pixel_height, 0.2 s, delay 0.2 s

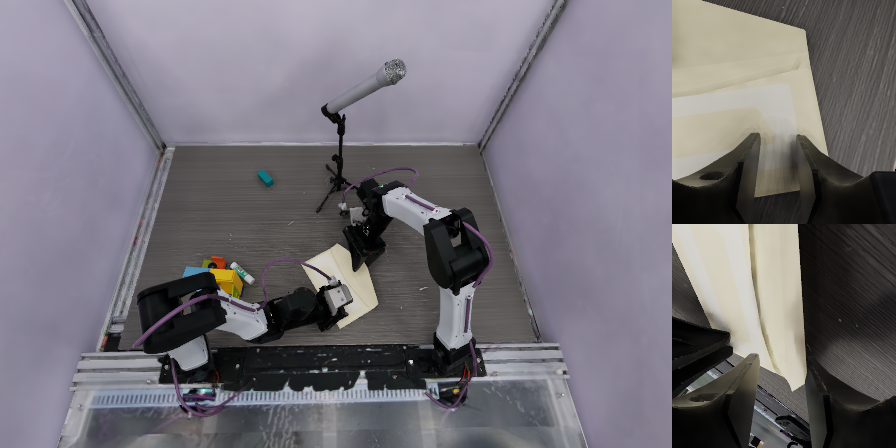R 87 903 405, -41 88 -26, 76 48 43, 35. L 40 926 286, 83 43 35, 38 0 -92, 30. Camera 951, 2 86 51, 100 -2 0

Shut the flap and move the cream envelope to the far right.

R360264046501500499465 L339312008497500508501
